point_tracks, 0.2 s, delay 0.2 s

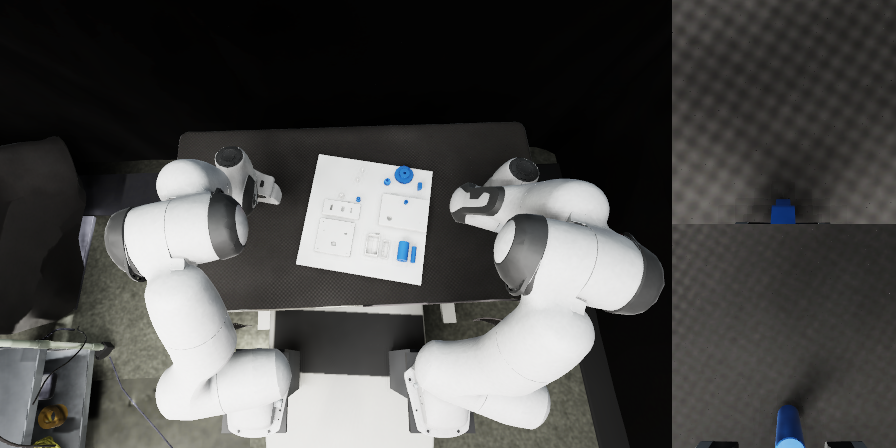R 436 -40 1169, 0 30 95, 98 17 -6, 35. L -268 -79 1244, 0 32 95, 98 17 -6, 9. Camera 1173, 0 -32 -95
0: (496.7, 195.6, 1.054)
1: (471.9, 209.0, 1.170)
2: (490.4, 212.0, 1.167)
10: (243.8, 183.5, 1.130)
11: (256.7, 200.0, 1.243)
12: (247.9, 198.5, 1.245)

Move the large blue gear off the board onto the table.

0: (469.6, 179.2, 1.056)
1: (447.4, 194.8, 1.172)
2: (465.9, 197.8, 1.168)
10: (243.8, 183.5, 1.130)
11: (255.3, 199.8, 1.243)
12: (249.3, 198.7, 1.244)
